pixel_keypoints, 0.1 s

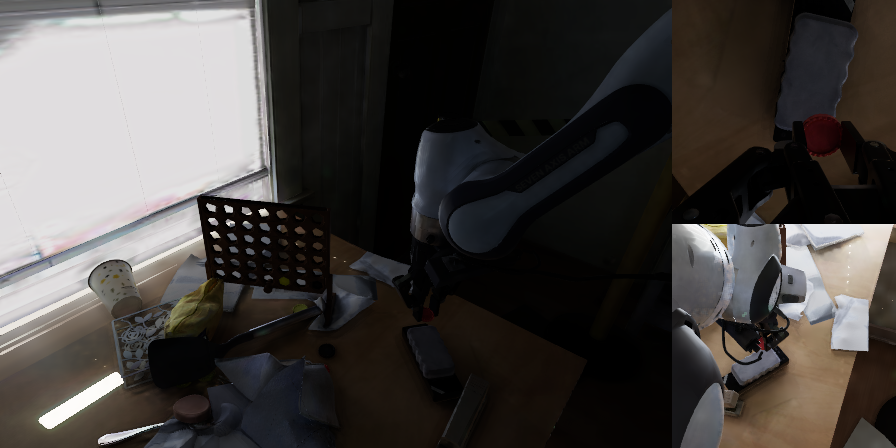R 160 155 784, 1 85 53, -93 20 -31, 31. Camera 653, 1 -85 -53

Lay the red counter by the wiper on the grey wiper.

R604587494600664487590668500
